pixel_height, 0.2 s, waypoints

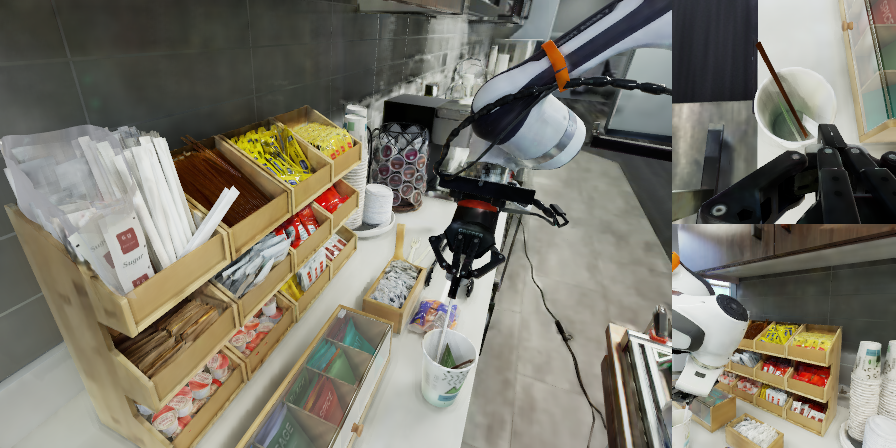R 208 391 489, -29 78 -56, -88 2 48, 2. Camera 571, 1 48 88, 100 -3 0

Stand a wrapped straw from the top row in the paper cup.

R454295176500500502499
